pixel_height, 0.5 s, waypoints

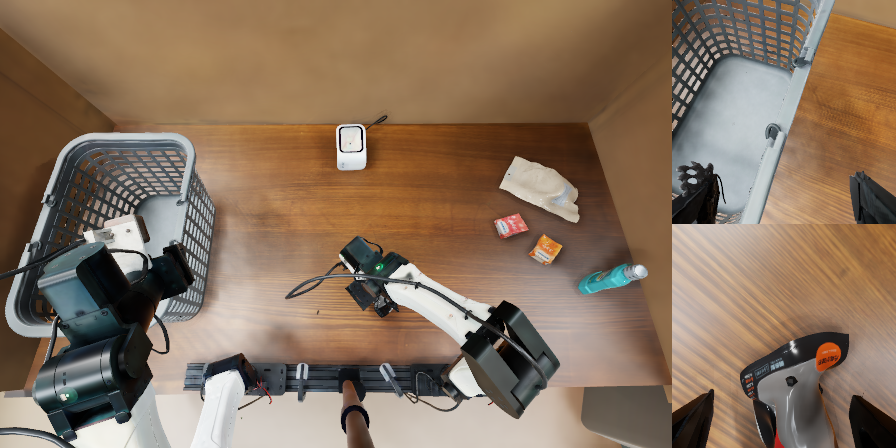R 81 848 153, -7 99 9, 75 -1 66, 73. L -299 520 144, -24 69 68, 94 0 33, 72. Camera 885, 0 93 36, 100 0 0

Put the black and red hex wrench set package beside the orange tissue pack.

R371291019496500496499 L159257364501500500499
